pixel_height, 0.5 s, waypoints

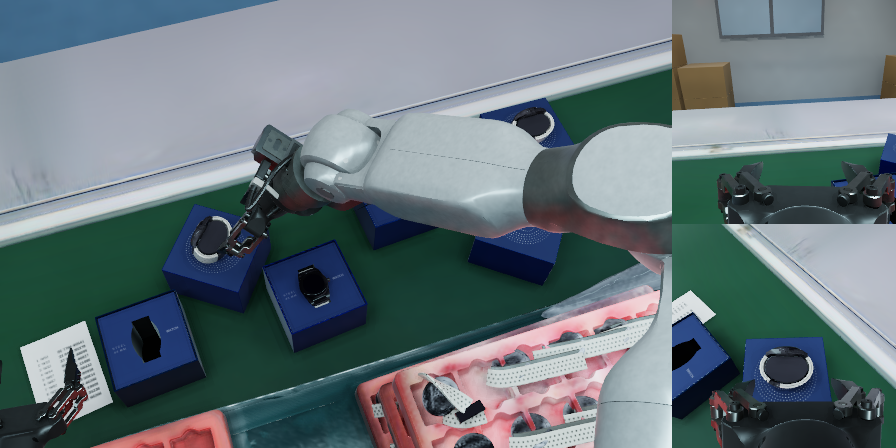R -152 894 536, -54 82 18, 32 0 95, 88. L -385 870 324, -17 28 94, 98 -1 18, 89. Camera 1036, 0 86 52, 100 0 0

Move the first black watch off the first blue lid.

R228227141499502499501
